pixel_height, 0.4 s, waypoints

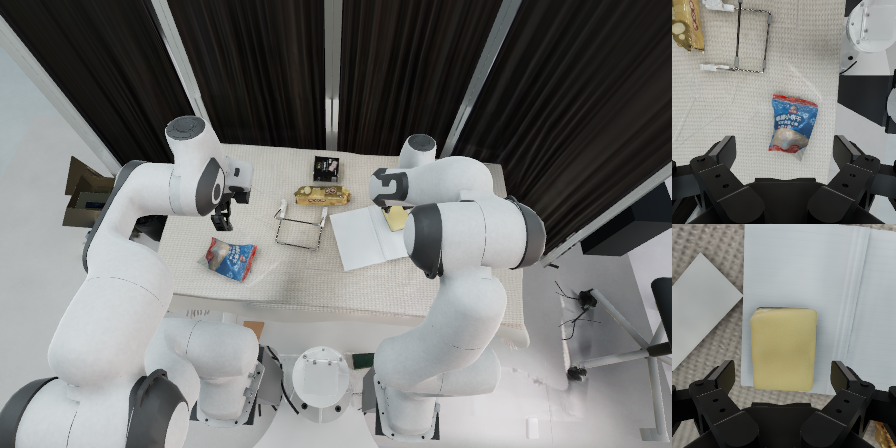R 230 1105 630, 0 100 0, -94 0 -33, 85. L -248 875 478, 3 100 2, -5 2 -100, 85. Camera 1190, 2 89 45, 100 -2 0

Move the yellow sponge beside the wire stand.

R397215023500500500500
